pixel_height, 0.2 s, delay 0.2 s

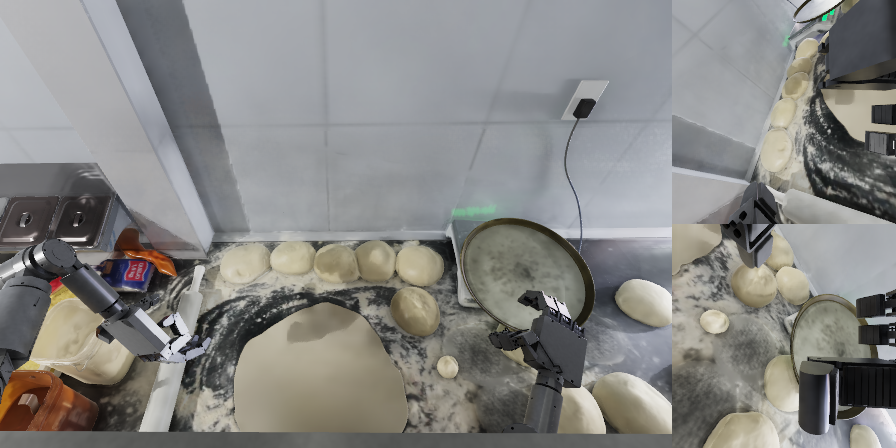R 415 721 343, -26 80 53, -88 3 -47, 106, tips -60 -37 150, -94 -156 147, -71 -180 144, -6 -90 64. L -405 723 380, 7 42 91, 77 56 -32, 116, tips -61 53 145, -88 181 129, -68 210 123, -11 105 33. Base. Camera 996, -1 72 69, 100 1 0

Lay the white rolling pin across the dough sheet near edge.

R509334258495488493497t500498499i502503500m502503500 L172319264498525518502t500500500i499501500m500501500r500500500 B500500500
